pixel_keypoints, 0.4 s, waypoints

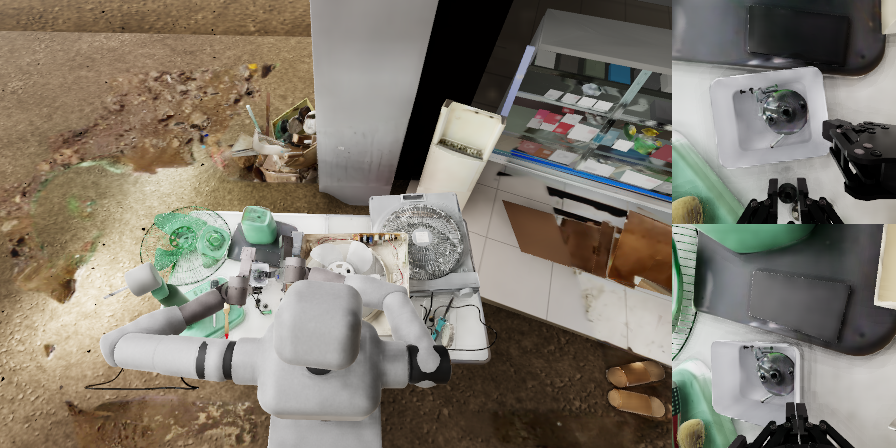R -258 206 1398, -50 21 84, 86 24 45, 1. L -306 245 1364, 1 16 99, 100 8 -2, 17. Camera 1347, 1 -51 -86

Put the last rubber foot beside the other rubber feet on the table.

R445576500432579502435581498 L418605507429604506423604506
